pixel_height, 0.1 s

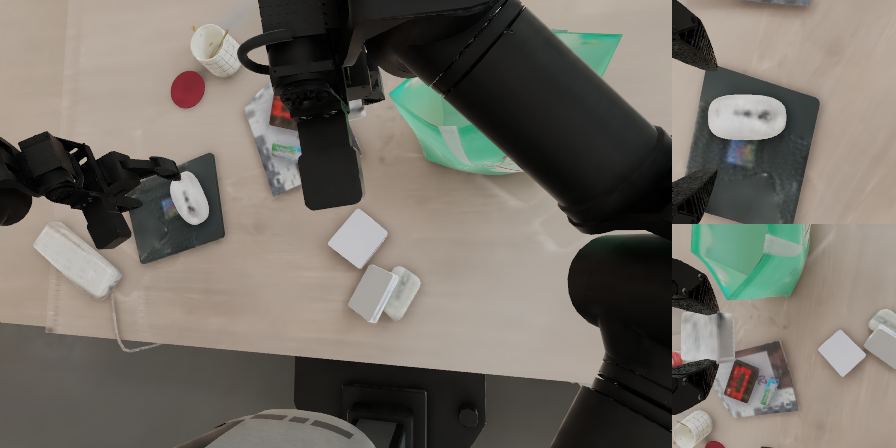R -127 506 197, -12 98 14, -99 -10 -13, 43. L -559 736 140, 0 100 0, -88 0 -48, 92. Camera 851, -26 96 9, 97 26 0

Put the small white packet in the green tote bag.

R356101344498504498457 L163192114
